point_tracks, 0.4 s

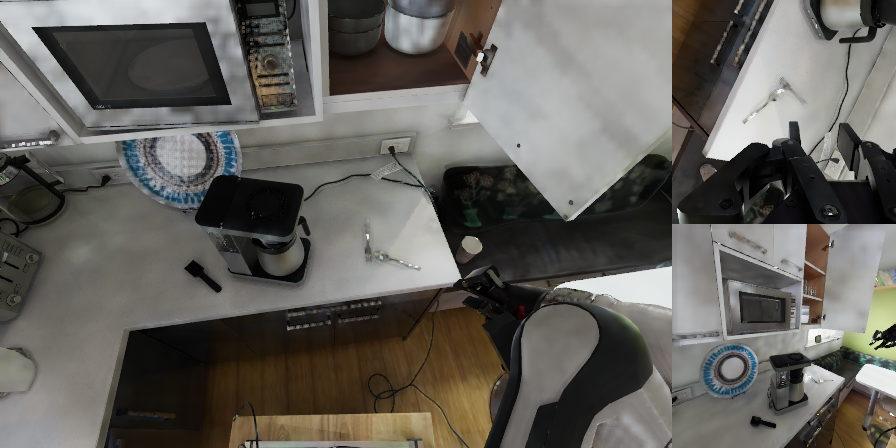R 243 129 581, -35 0 94, -50 -85 -19, 36. Camera 1000, 0 -55 -84
0: (525.1, 309.6, 0.469)
1: (472.1, 305.1, 0.586)
2: (459.5, 280.9, 0.576)

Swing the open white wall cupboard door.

0: (611.6, 302.5, 0.436)
1: (538.2, 277.2, 0.553)
2: (537.0, 258.1, 0.540)
